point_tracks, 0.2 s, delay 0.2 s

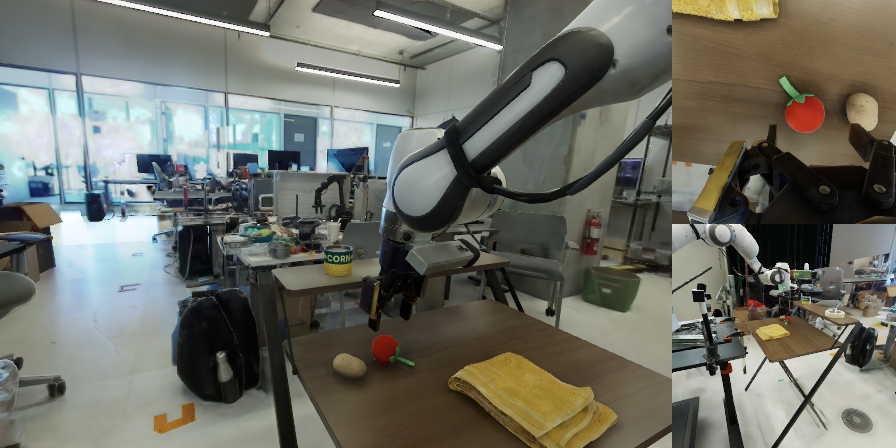R 100 182 608, -11 96 27, -81 8 -58, 78. Camera 367, 4 -98 -18
0: (399.8, 262.2, 0.575)
1: (407.5, 315.6, 0.636)
2: (369.9, 328.8, 0.579)

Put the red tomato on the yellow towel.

0: (394.3, 292.7, 0.594)
1: (402.2, 341.7, 0.655)
2: (365.3, 357.0, 0.598)
